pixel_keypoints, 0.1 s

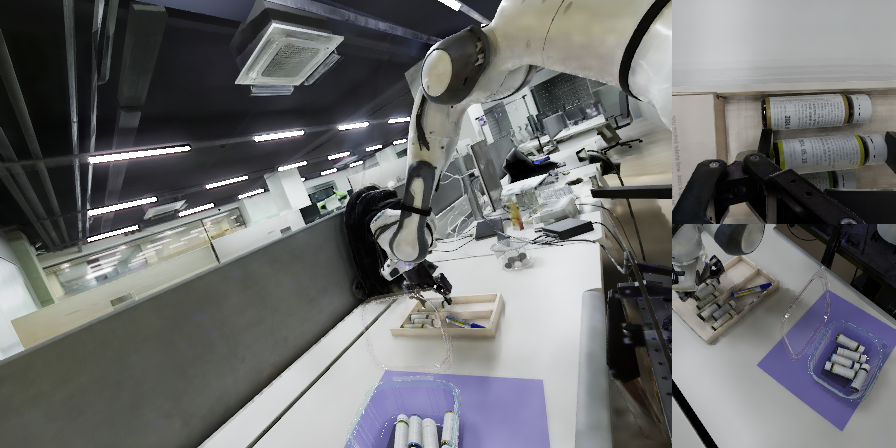R 322 253 869, 58 80 18, 65 -31 -69, 77. Camera 434, -38 -92 -6

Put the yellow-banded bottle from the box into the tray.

R580581510592624497608622529
